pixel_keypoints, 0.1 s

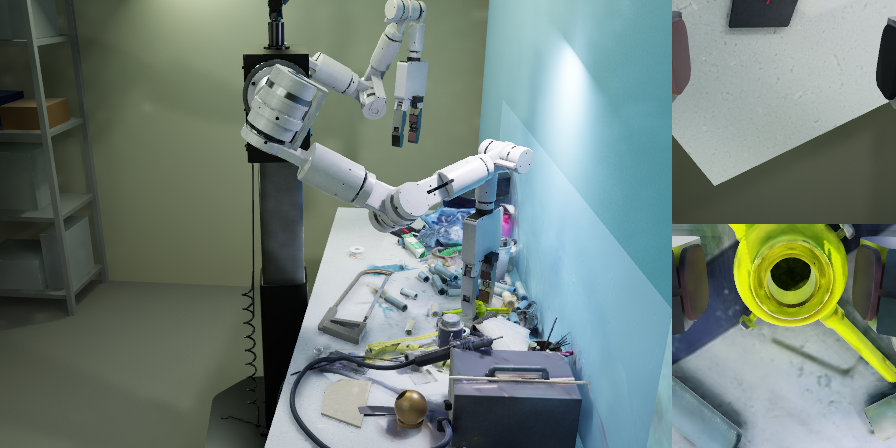R 398 231 1877, 0 94 34, -66 26 -71, 83. L 247 -292 2371, -6 95 30, -59 21 -78, 102. Base. Camera 884, 0 -94 -34

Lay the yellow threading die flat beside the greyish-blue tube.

R643567500648617499632634502 L572328500 B500500500
